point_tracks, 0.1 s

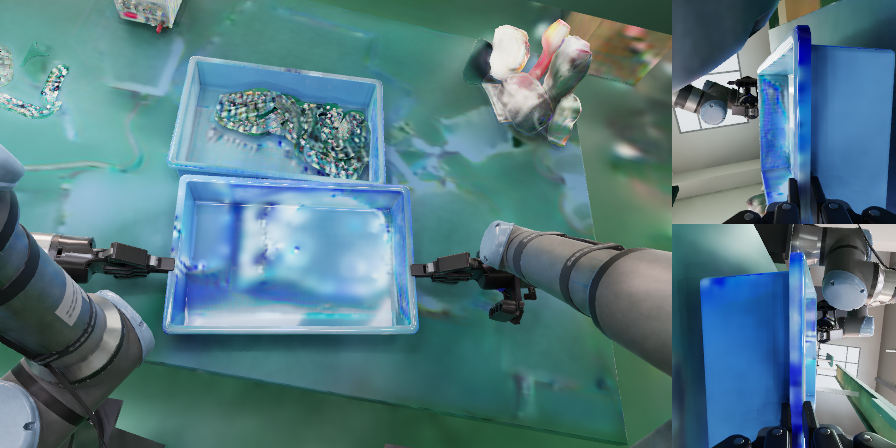R 147 85 872, -100 3 1, -2 -36 -93, 11. L -285 70 808, 95 10 31, -32 35 88, 11. Camera 884, 15 -46 -87
0: (483.5, 269.2, 0.871)
1: (416.0, 273.4, 0.886)
2: (418.4, 268.7, 0.857)
10: (88.0, 260.6, 0.771)
11: (166.7, 268.3, 0.822)
12: (166.9, 263.2, 0.795)

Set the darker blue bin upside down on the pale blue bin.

0: (496.0, 260.9, 0.844)
1: (426.7, 257.1, 0.854)
2: (428.8, 257.7, 0.834)
10: (89.8, 242.0, 0.751)
11: (171.1, 245.1, 0.795)
12: (170.5, 245.6, 0.775)
